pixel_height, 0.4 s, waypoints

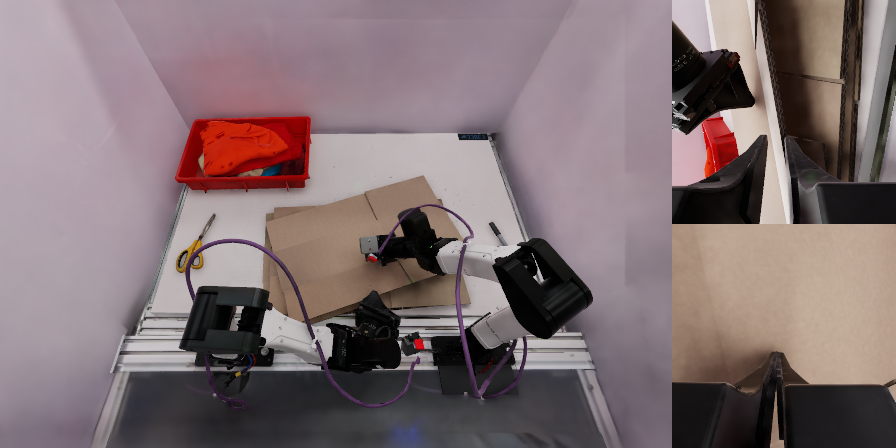R 76 811 391, -81 55 20, -9 -45 89, 0. L 83 785 239, 50 42 76, 0 88 -48, 17. Camera 855, -2 86 51, 100 2 0

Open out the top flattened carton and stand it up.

R370254038495500499500 L372292069502494499483
